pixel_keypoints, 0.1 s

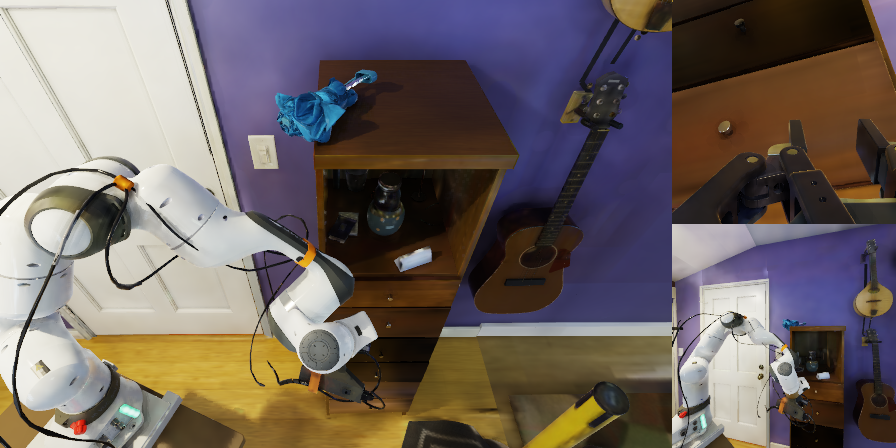R 28 295 966, 16 24 96, -95 -24 21, 36. Camera 401, 0 -69 -72

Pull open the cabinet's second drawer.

R527686516543677516519667516
